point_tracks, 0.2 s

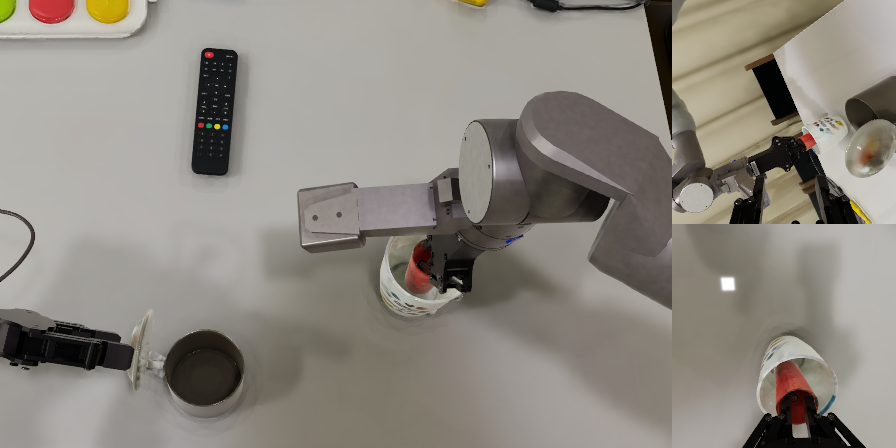R 90 30 797, -14 26 96, -3 -96 26, 12. L -170 93 641, 89 22 40, -40 -4 91, 47. Camera 861, 12 -36 -93
0: (471.1, 222.4, 0.683)
1: (434.9, 273.7, 0.793)
2: (432.9, 239.8, 0.802)
10: (-67.1, 320.6, 0.593)
11: (100.1, 341.1, 0.672)
12: (114.6, 356.8, 0.610)

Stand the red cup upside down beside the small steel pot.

0: (493.2, 191.1, 0.624)
1: (445.8, 256.9, 0.733)
2: (442.9, 208.1, 0.744)
10: (-56.7, 322.8, 0.594)
11: (112.0, 340.9, 0.670)
12: (122.4, 364.6, 0.607)
